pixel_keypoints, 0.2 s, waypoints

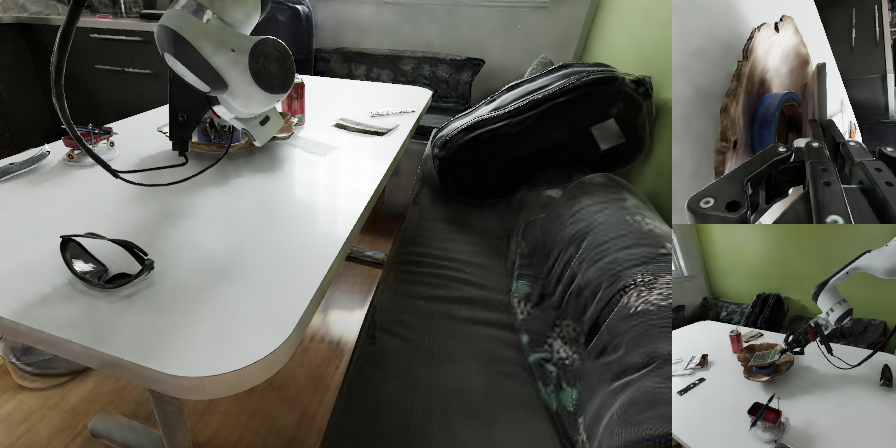R -257 -223 795, -52 -7 85, 2 -100 -6, 8. Camera 322, 4 -86 -51

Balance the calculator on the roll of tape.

R392321499375346497375331498
